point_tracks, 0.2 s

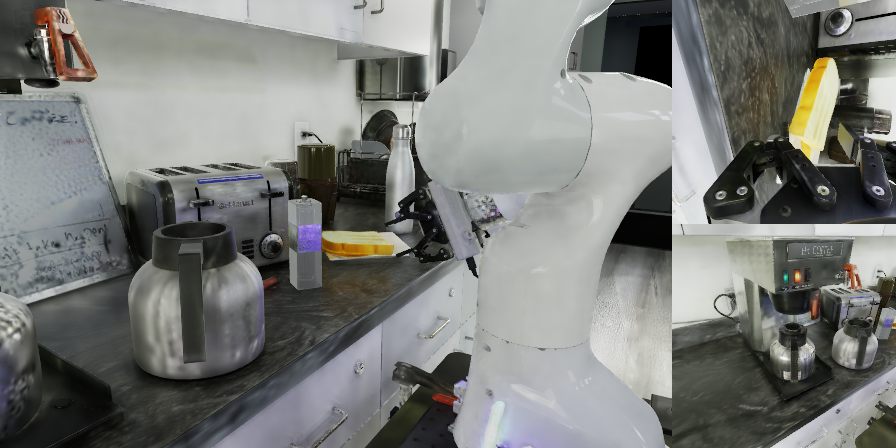R 114 28 966, -74 34 58, -33 -93 13, 57. Camera 313, 0 -97 -23
0: (451.0, 216.6, 0.896)
1: (403.2, 257.8, 0.961)
2: (389.1, 219.7, 0.971)

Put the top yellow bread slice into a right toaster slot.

0: (455.7, 223.5, 0.891)
1: (406.6, 261.3, 0.961)
2: (394.1, 222.5, 0.969)
